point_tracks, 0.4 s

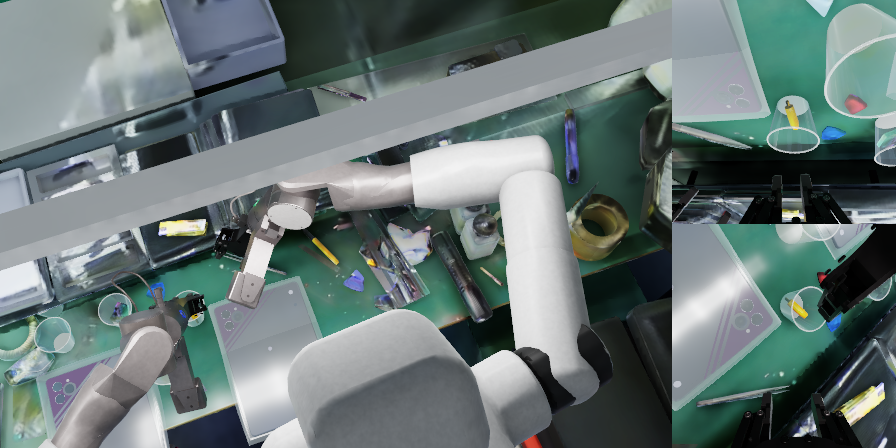R -177 58 1304, -45 40 80, -87 -40 -28, 37. L -258 130 1287, -5 -11 99, -97 23 -3, 17. Camera 1329, 0 -40 -92
0: (258.1, 230.7, 1.207)
1: (247.8, 264.4, 1.312)
2: (217.5, 251.4, 1.296)
10: (172.1, 317.5, 1.168)
11: (172.9, 303.4, 1.287)
12: (194.1, 298.2, 1.287)

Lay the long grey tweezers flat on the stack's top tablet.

0: (275.1, 242.8, 1.221)
1: (268.0, 264.4, 1.336)
2: (236.7, 268.2, 1.309)
10: (171.9, 317.3, 1.168)
11: (172.8, 303.3, 1.287)
12: (193.8, 298.2, 1.288)
